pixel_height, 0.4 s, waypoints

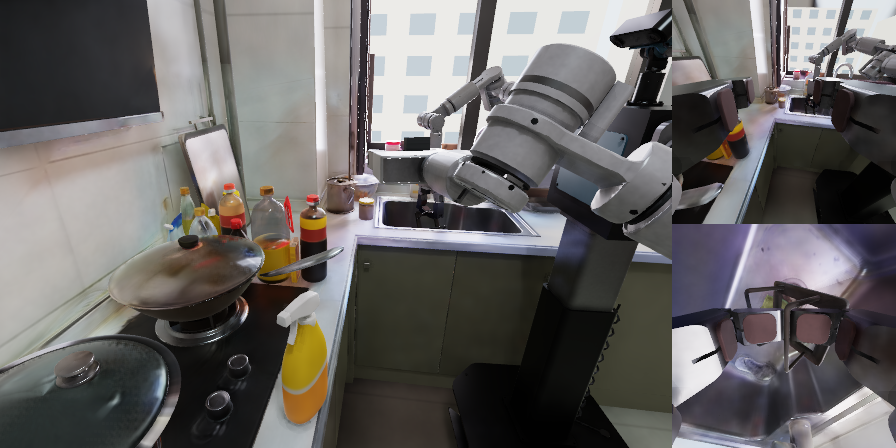R 433 588 1447, 4 100 3, -36 -2 93, 0. L 140 147 736, -1 14 99, 100 1 1, 102. Camera 767, 0 38 92, 100 0 0

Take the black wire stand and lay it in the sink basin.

R437228144500502495500 L400160614499501499499
